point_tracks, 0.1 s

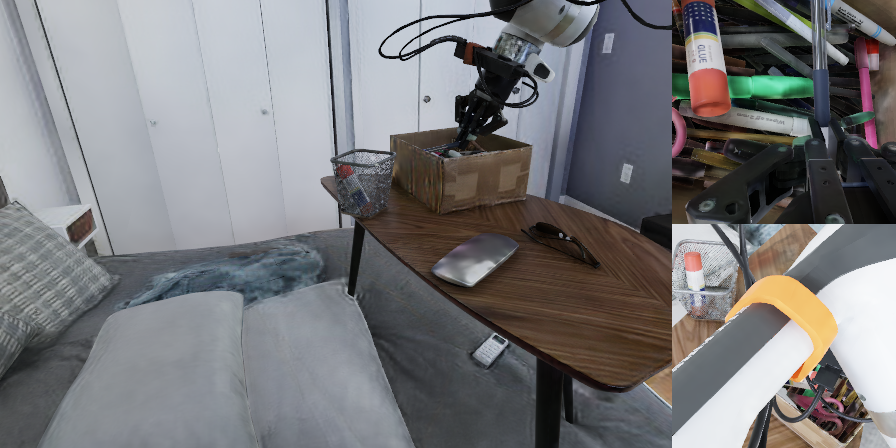R 274 -178 892, -41 83 39, -52 -56 64, 10. Camera 313, -5 -91 -41
0: (492.4, 89.7, 0.846)
1: (466.7, 145.2, 0.882)
2: (456.7, 139.2, 0.901)

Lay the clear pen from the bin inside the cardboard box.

0: (494.7, 95.9, 0.856)
1: (466.9, 149.1, 0.897)
2: (460.4, 145.0, 0.910)
